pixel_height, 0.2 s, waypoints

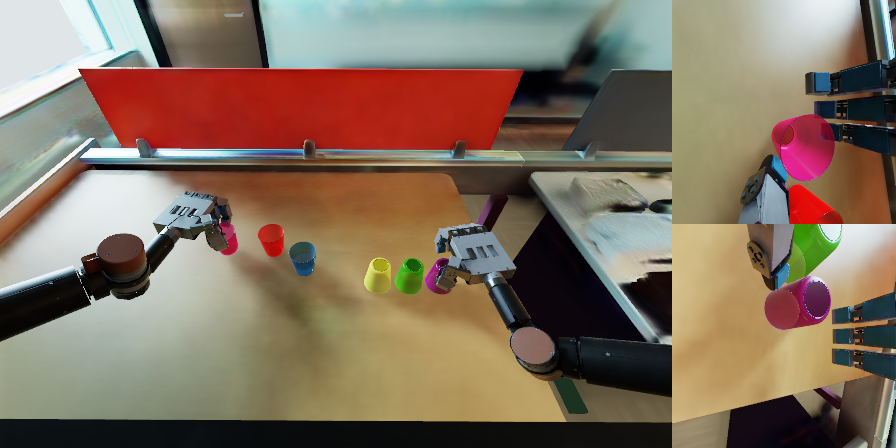R 302 651 471, 3 100 9, -46 9 -88, 86, tips -100 -51 144, -128 -153 145, -102 -171 142, -73 -187 139. L -341 633 579, -1 100 6, -35 -5 93, 48, tips -101 57 140, -114 138 143, -77 139 137, -38 132 120. Base. Head 0 45. Camera 721, 0 71 71, 100 0 0

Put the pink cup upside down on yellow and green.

R447269081500500499503t500500500i500500500m500500500r500500500 L216228125500500500497t500501500m500500500r500500500 B500500500 E500500
